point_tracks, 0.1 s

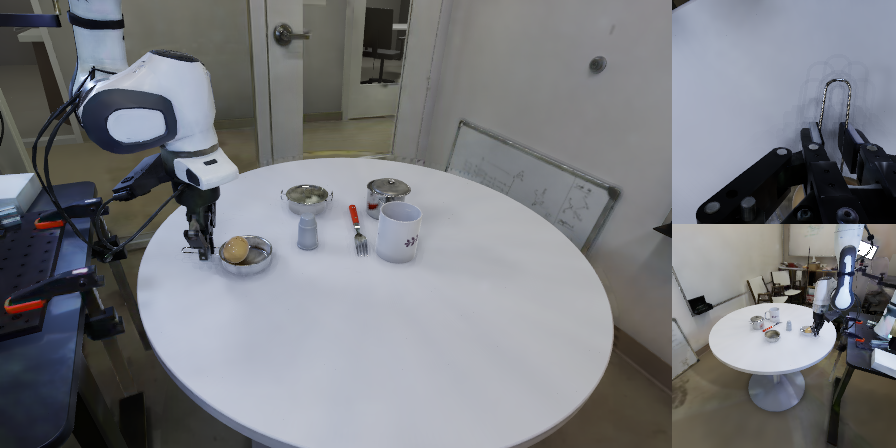R -243 53 709, -6 85 52, -4 -53 85, 20. Camera 455, 4 -85 -53
0: (198.5, 195.2, 0.646)
1: (204.2, 258.3, 0.692)
2: (209.4, 245.9, 0.726)

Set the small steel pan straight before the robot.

0: (199.2, 197.1, 0.649)
1: (206.7, 256.8, 0.703)
2: (209.4, 250.4, 0.720)
